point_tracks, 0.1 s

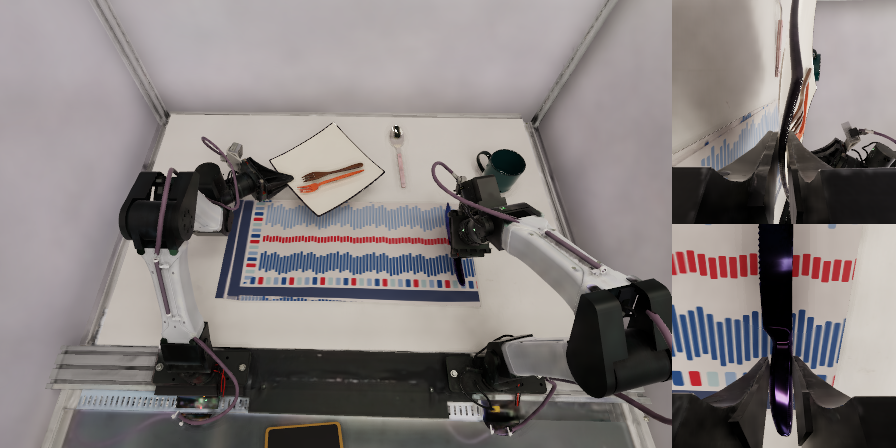R 281 64 863, -1 12 99, 100 0 1, 17. L -124 -117 949, 78 -44 45, 18 -52 -83, 5. Camera 842, -1 -50 -87
0: (477.2, 248.6, 0.743)
1: (449.4, 251.7, 0.862)
2: (465.4, 251.6, 0.863)
10: (245.5, 197.6, 0.895)
11: (287.5, 175.1, 0.939)
12: (286.8, 181.2, 0.959)

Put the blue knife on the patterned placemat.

0: (485.7, 252.5, 0.764)
1: (461.3, 252.3, 0.884)
2: (469.8, 252.6, 0.884)
10: (250.1, 203.3, 0.903)
11: (298.3, 194.3, 0.935)
12: (297.4, 199.2, 0.951)
